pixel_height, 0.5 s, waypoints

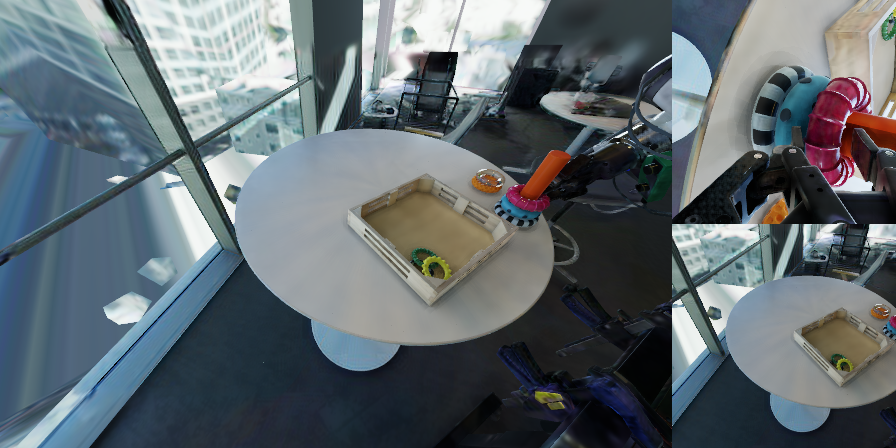R 554 371 470, -78 61 -15, -60 -79 -10, 39. Camera 449, 1 72 70, 100 -1 0

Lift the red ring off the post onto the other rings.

R541196068502501499499
